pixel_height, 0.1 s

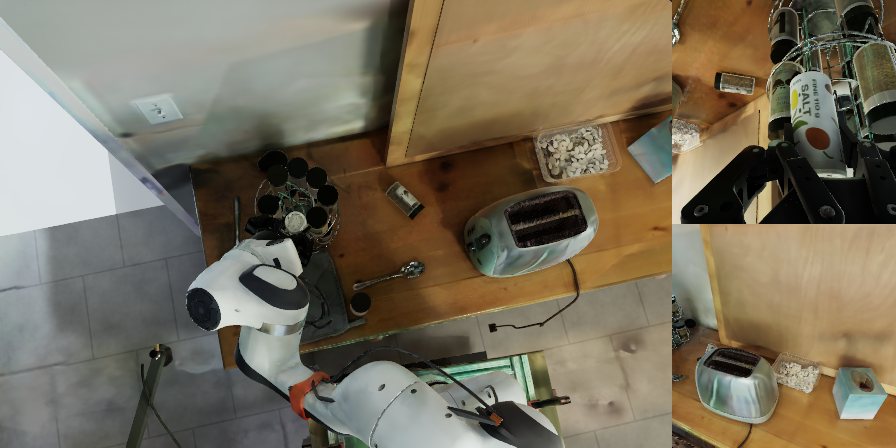R -75 1193 272, 35 76 55, -85 1 53, 42. Camera 1448, 0 97 23, 100 0 0

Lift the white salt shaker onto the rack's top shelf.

R293225247498503503460
